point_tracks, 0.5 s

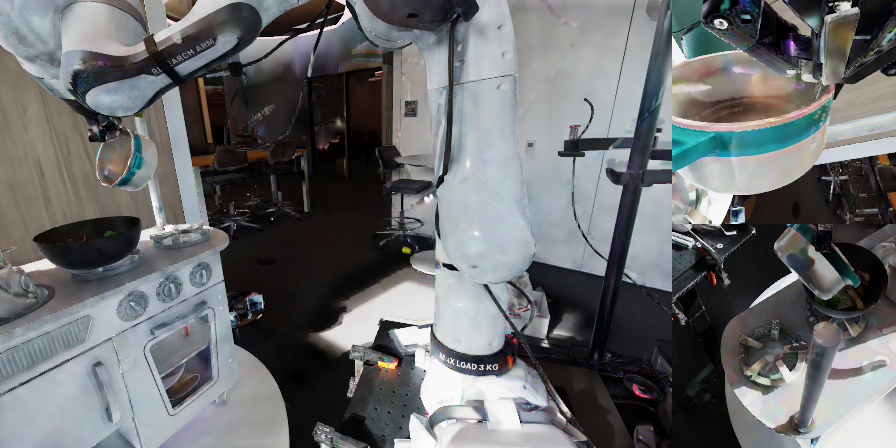R -449 -191 681, -20 25 95, -8 -97 24, 6. Camera 274, -4 -95 -30
0: (88.8, 95.5, 0.567)
1: (118.0, 137.2, 0.678)
2: (119.0, 125.8, 0.684)

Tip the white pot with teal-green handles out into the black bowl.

0: (149.0, 96.4, 0.638)
1: (157.4, 140.9, 0.735)
2: (161.4, 134.5, 0.745)
